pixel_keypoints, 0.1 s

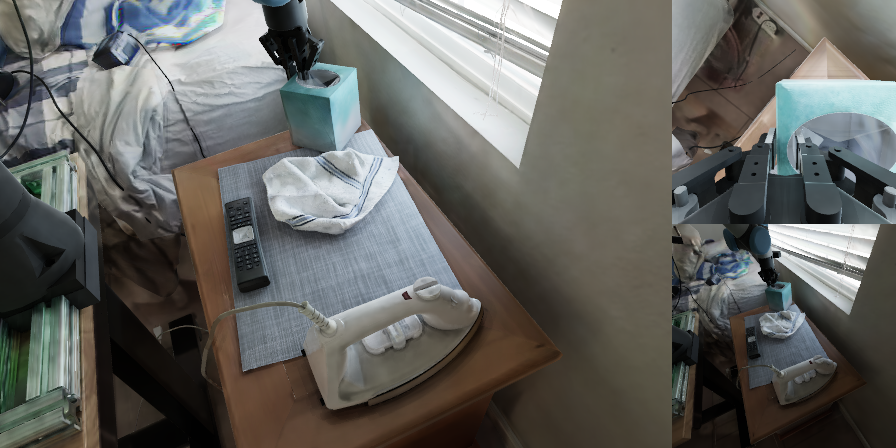R -75 -289 847, 11 66 74, 88 28 -38, 16. Camera 554, -12 -66 -74

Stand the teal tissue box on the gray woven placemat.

R449190501453281503471285500
